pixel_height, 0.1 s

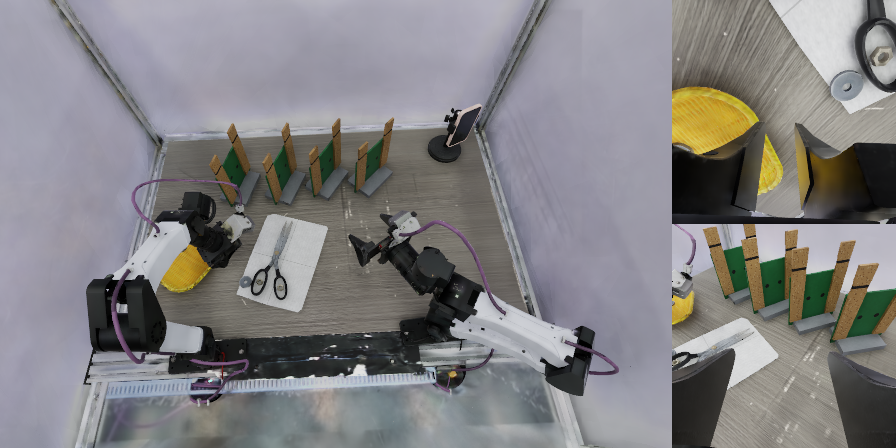R 62 735 371, -60 -1 80, 80 0 60, 87. L -339 914 368, 24 96 15, 59 -3 -80, 27. Camera 977, -2 89 46, 100 2 0

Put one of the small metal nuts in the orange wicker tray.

R369227242500500500500 L234262066503509496499
